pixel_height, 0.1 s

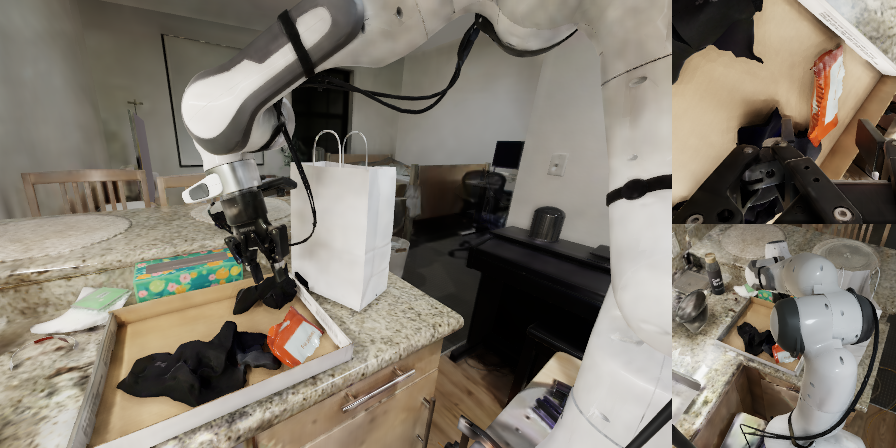R -121 258 469, 30 95 -10, 86 -32 -41, 50. Camera 401, 1 30 95, 100 -4 0

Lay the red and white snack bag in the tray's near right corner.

R261244201518498513499
